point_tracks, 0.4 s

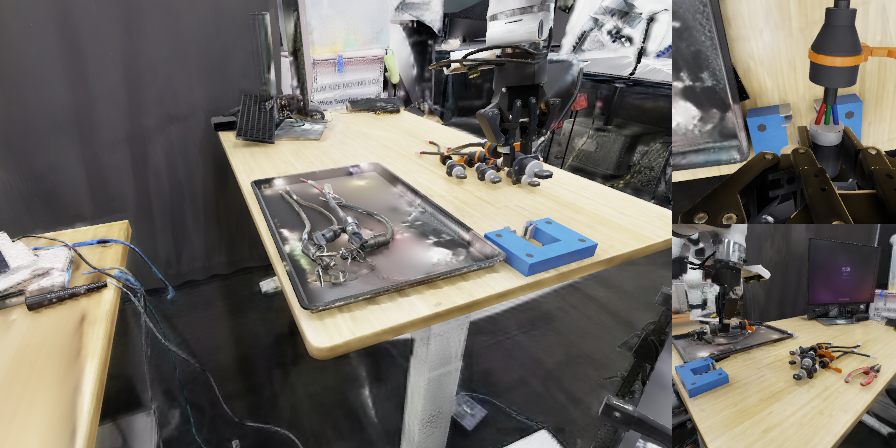R 297 -107 617, 13 93 35, 97 -20 16, 27. Camera 346, -3 -88 -48
0: (519.4, 81.7, 0.576)
1: (503.8, 161.5, 0.614)
2: (529.4, 156.6, 0.621)

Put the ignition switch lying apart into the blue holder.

0: (521.5, 100.3, 0.579)
1: (513.4, 177.4, 0.617)
2: (522.8, 175.0, 0.623)
